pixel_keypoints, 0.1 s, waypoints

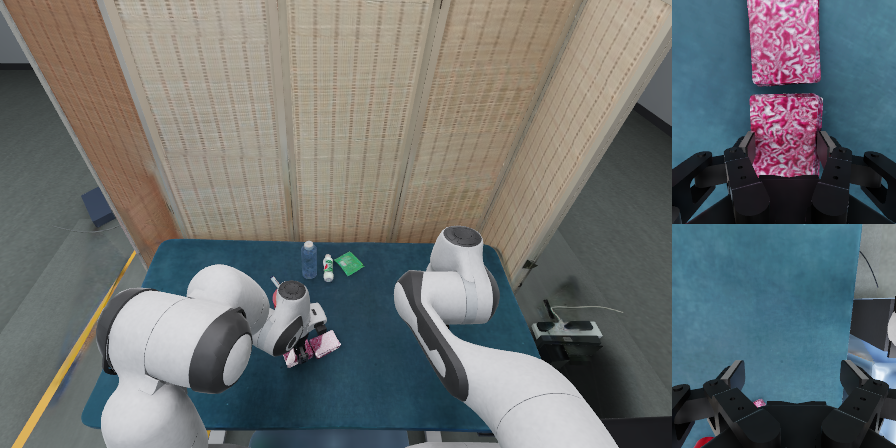R 239 251 882, 0 70 71, 2 71 -70, 85. L -121 401 1091, -4 72 69, 43 64 -64, 53. Camera 1100, 2 -71 -71

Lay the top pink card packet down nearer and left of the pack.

L449672491454706505450692481
